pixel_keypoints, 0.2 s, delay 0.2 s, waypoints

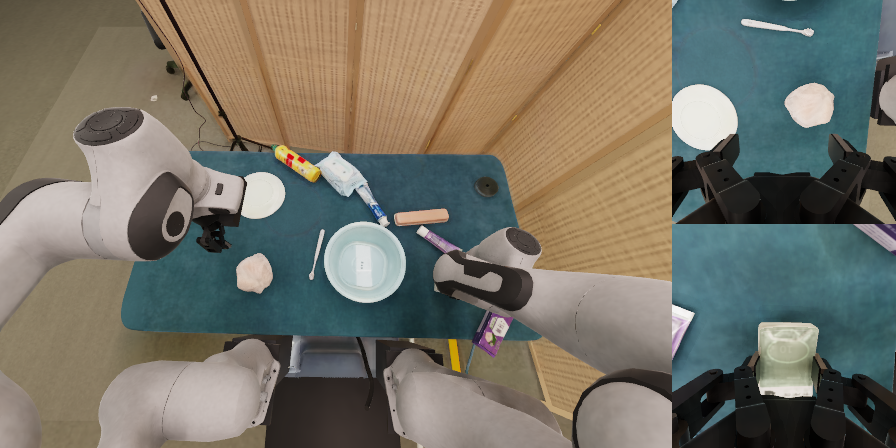R 360 191 772, -5 48 87, -21 85 -48, 45. L -251 7 573, 0 36 93, -5 93 -36, 85. Camera 846, -1 -37 -93

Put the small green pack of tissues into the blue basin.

R634560383612573390613586414
